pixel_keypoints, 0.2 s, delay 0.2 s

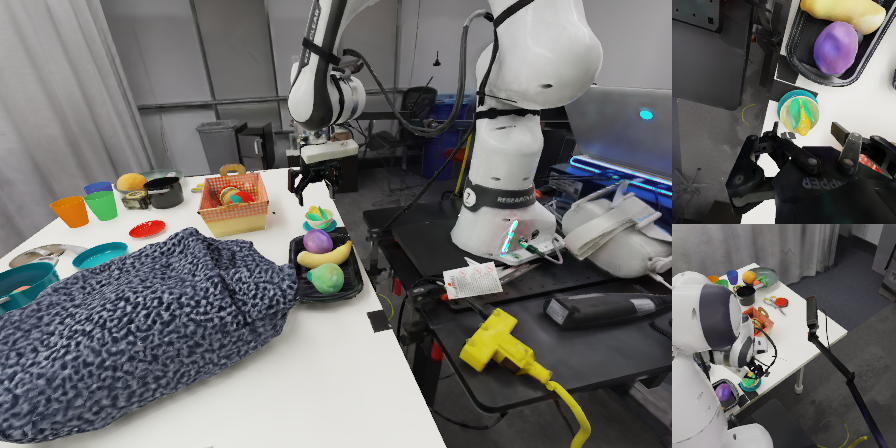R -53 -60 818, 3 88 48, -89 24 -38, 89. Camera 418, -3 -88 -48

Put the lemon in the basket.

R478405500499462499463474500
